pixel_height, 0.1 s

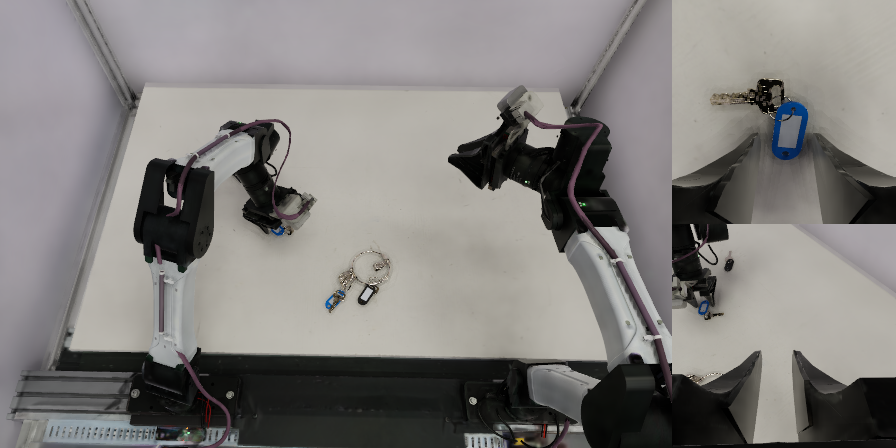R 204 651 510, -75 19 64, 65 1 76, 20. L -138 939 542, 34 91 -25, -57 -2 -82, 38. Camera 956, 0 87 50, 100 0 0

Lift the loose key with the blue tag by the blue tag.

R460153305500500500499 L275224016500501500478
